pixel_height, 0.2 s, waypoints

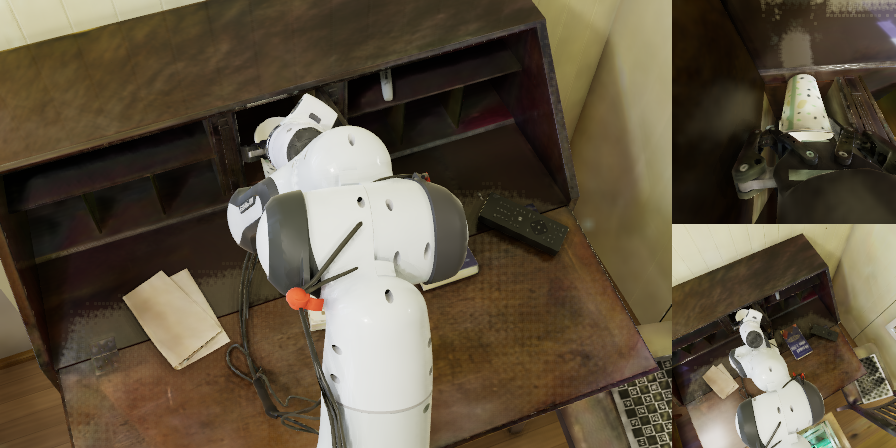R -120 1101 923, -21 72 66, -96 -2 -29, 84. Camera 1198, -1 83 56, 100 1 0

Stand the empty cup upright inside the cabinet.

R278145085502499498499
